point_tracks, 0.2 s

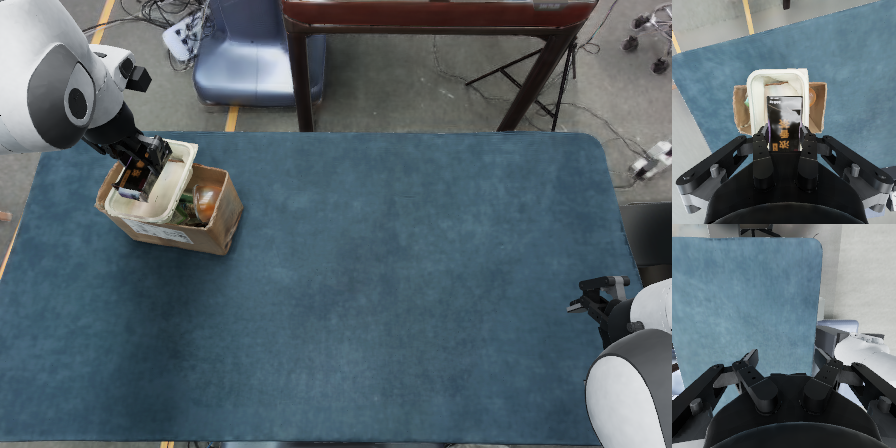R 327 159 527, 1 38 92, 2 92 -38, 85. L -338 -105 696, -1 40 92, 97 21 -8, 43. Camera 867, 0 -39 -92
0: (650.1, 333.1, 0.416)
1: (574.8, 304.9, 0.547)
2: (595.0, 388.0, 0.507)
10: (105.0, 119.7, 0.586)
11: (158.2, 167.2, 0.693)
12: (124.3, 160.2, 0.698)

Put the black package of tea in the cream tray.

0: (649.7, 333.2, 0.416)
1: (574.6, 305.0, 0.547)
2: (594.7, 388.0, 0.507)
10: (102.5, 116.6, 0.588)
11: (145.2, 162.0, 0.697)
12: (133.0, 159.6, 0.699)
